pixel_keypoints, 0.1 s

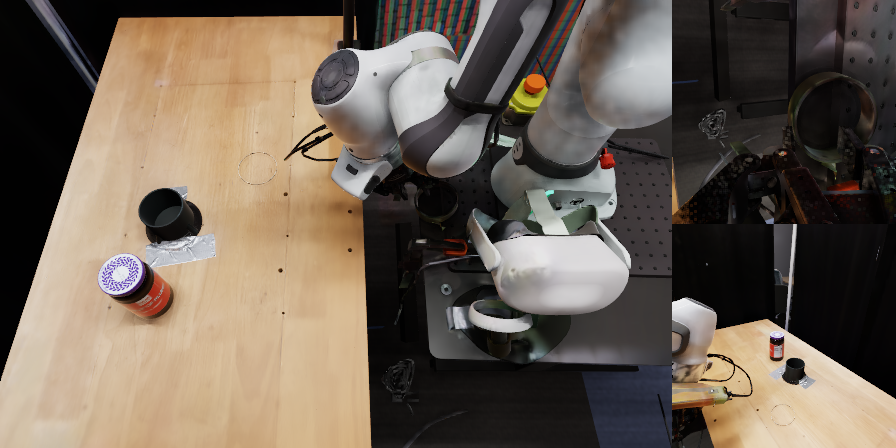R 144 -60 787, 43 32 84, 90 -19 -39, 38. Camera 725, -1 -46 -89

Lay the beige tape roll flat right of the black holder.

R559408508563456508596445506
